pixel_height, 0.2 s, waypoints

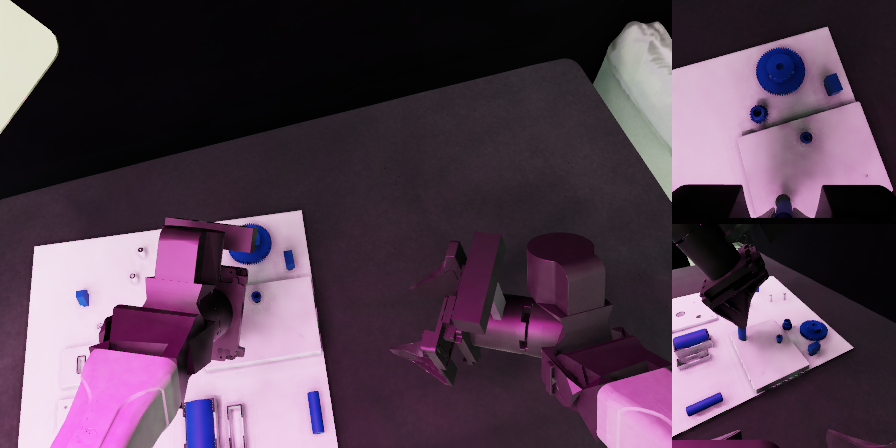R 93 661 217, -86 42 30, 33 0 94, 73. L -132 702 211, 6 88 47, 99 0 -13, 13. Camera 769, 1 89 46, 100 -1 0

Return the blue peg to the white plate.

R411322108500500500501 L222338060499499501487
